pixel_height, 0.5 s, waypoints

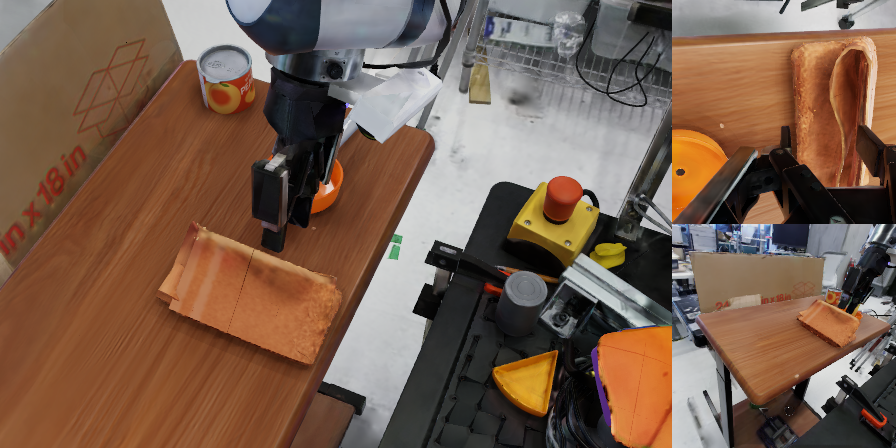R -48 659 494, -18 91 -38, -39 -42 -82, 55. Camera 735, 0 80 60, 100 0 0

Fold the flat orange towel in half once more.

R279178160536500483533
